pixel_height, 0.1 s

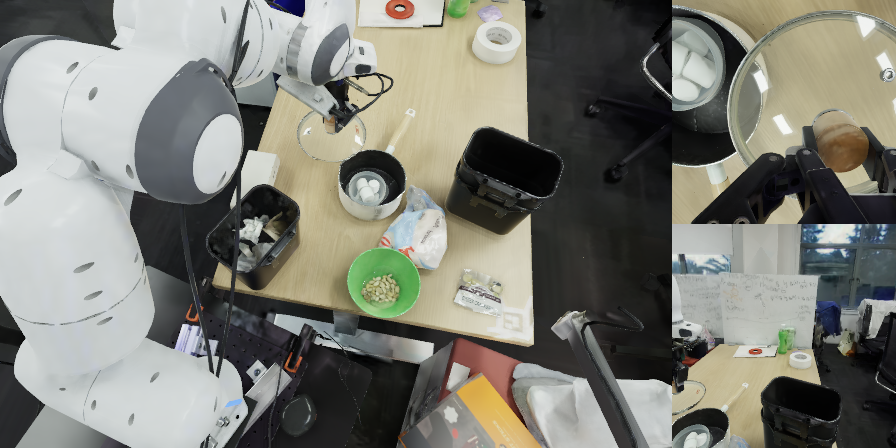R -15 732 623, -1 100 -1, -75 0 66, 36. Camera 885, -1 90 44, 100 1 0

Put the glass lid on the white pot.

R342133157500497499464
